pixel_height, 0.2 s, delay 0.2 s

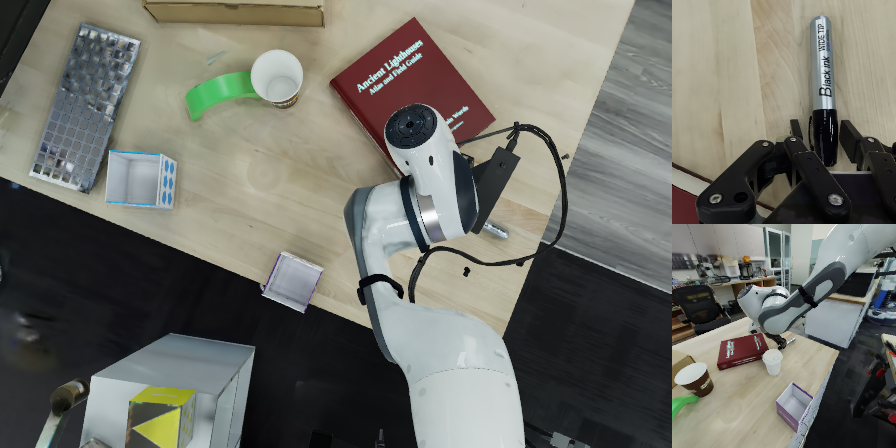R 224 1003 74, 38 90 -22, -50 0 -87, 40. Camera 1026, 0 100 4, 100 0 0

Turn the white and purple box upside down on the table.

R439218099510498519548
